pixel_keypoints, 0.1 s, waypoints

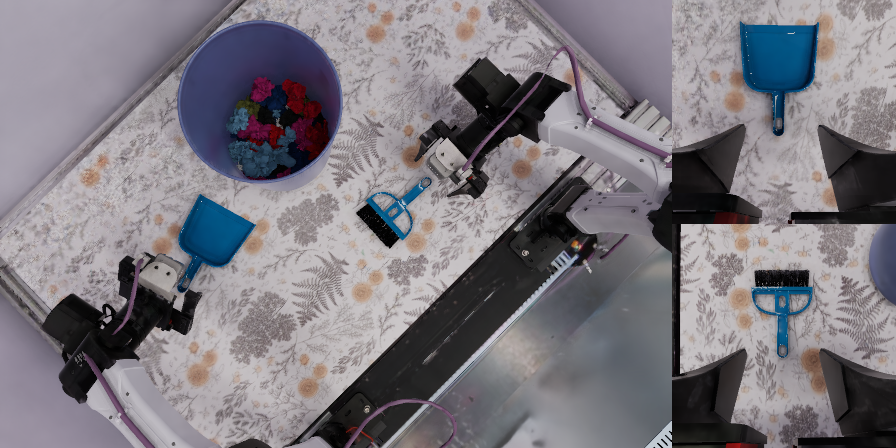R 181 -88 877, -60 57 57, -67 -74 3, 85. L -287 106 861, 31 -57 76, 88 47 -1, 84. Camera 970, 0 -4 -100

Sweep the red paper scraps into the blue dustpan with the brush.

R649361501619461500578394502 L299661505368610504316566505
